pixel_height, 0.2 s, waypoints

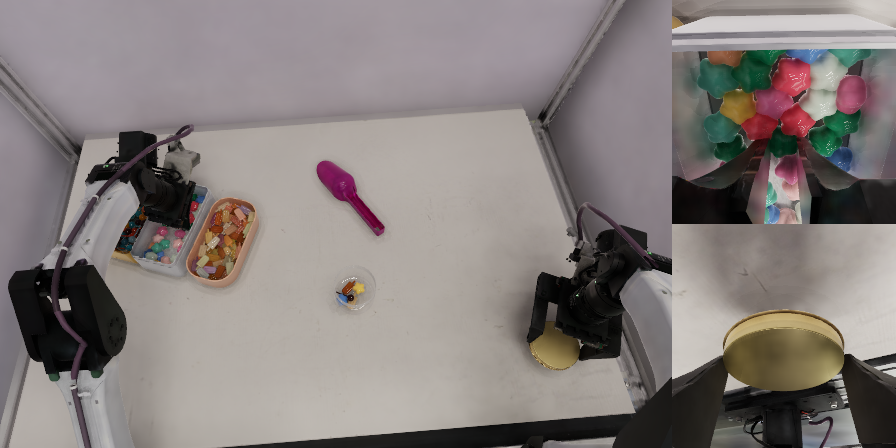R 374 766 159, 0 100 -1, 93 0 -36, 84. L -350 808 426, 10 94 32, 96 -1 -27, 20. Camera 826, -2 89 46, 100 2 0

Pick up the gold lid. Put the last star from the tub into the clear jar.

R557342060500500500459 L178218038499500500480
